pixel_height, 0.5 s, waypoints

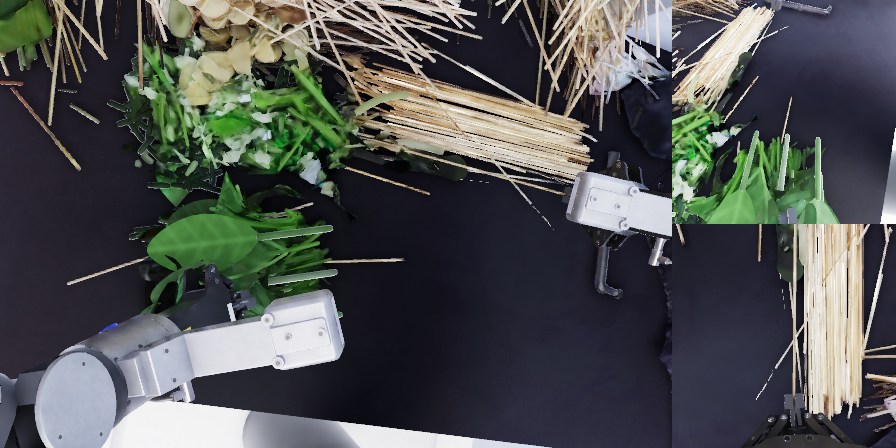R 441 663 19, -22 96 18, 23 -13 96, 1. L 76 637 -79, 55 82 14, 25 0 -97, 0. Camera 715, 25 97 -1, 97 -25 0

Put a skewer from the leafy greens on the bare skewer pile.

R562137036503496498499 L245288078500500499500
